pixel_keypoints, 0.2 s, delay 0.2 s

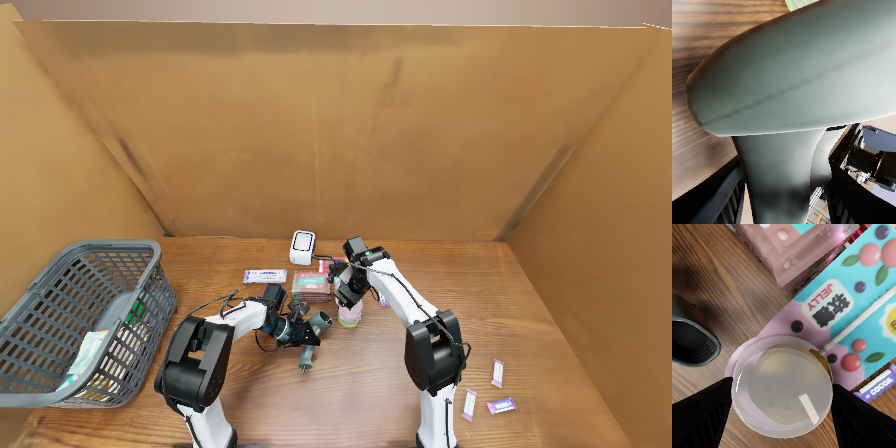R 43 232 856, -21 58 78, 65 -52 56, 66. L -76 365 823, 73 56 40, 67 -47 -57, 50. Camera 913, 1 -71 -71

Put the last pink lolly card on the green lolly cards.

R526588509509622512523600504 L444653500481672503470679497
